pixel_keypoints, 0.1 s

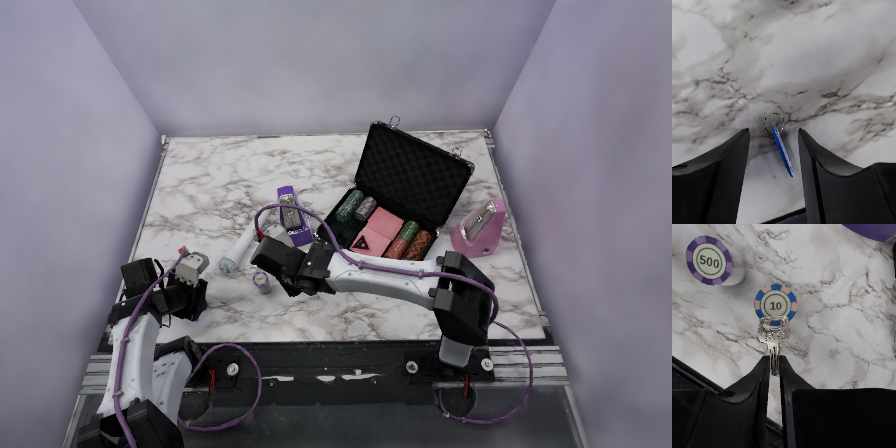R -102 135 838, -34 5 94, 77 -57 30, 7. L -356 199 899, 24 -4 97, 92 33 -21, 38. Camera 905, -2 -50 -86

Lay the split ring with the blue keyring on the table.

R464584531449580528455573525 L330636499373622499352608500
